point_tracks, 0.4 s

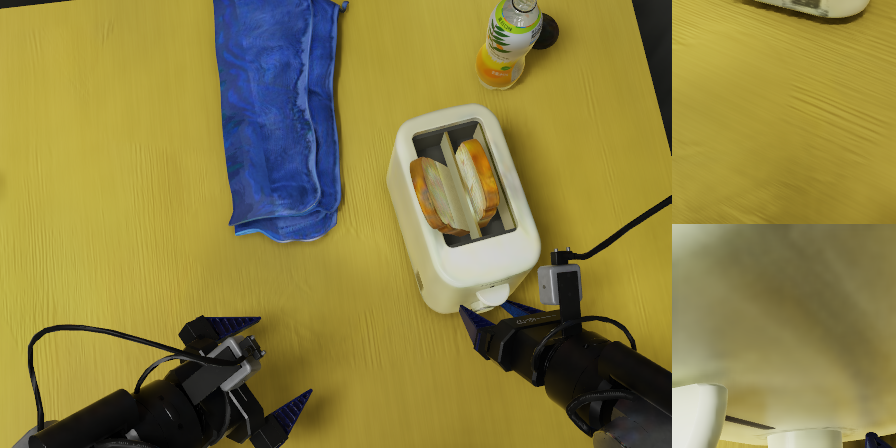R 184 102 1031, -47 -39 79, 88 -9 47, 61. L -66 156 977, 67 -32 68, 59 78 -22, 103. Camera 1082, 0 -27 -96
0: (550.5, 357.1, 0.936)
1: (459.0, 311.3, 1.013)
2: (510.8, 302.2, 1.050)
10: (199.8, 404.7, 0.896)
11: (310.3, 400.6, 0.963)
12: (249.7, 315.3, 0.990)

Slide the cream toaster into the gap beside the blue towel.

0: (535.8, 326.2, 0.942)
1: (447.5, 279.7, 1.018)
2: (499.6, 273.1, 1.056)
10: (199.9, 404.8, 0.896)
11: (310.5, 400.8, 0.963)
12: (249.6, 315.2, 0.990)
